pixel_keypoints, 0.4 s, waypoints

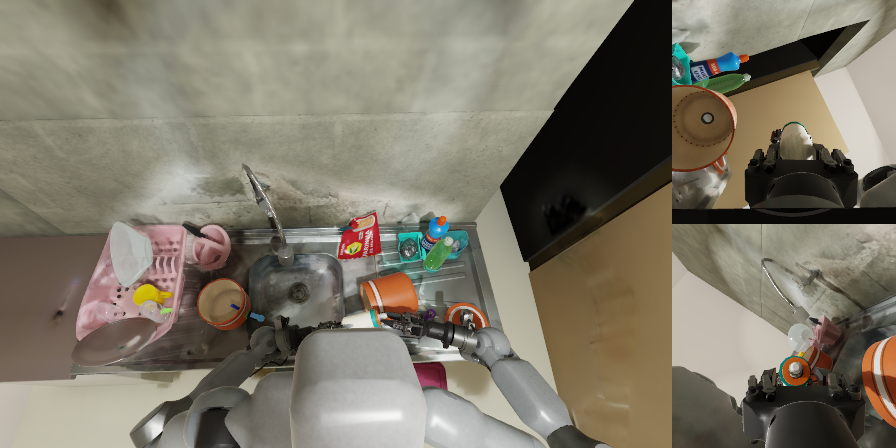R 144 277 982, -97 -21 13, 15 -9 99, 59. L 45 302 1001, 94 -29 -17, -20 -8 -98, 48. Camera 1378, 1 -47 -88

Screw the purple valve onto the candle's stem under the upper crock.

R606663507563649529568632530 L476665505511651517514647505
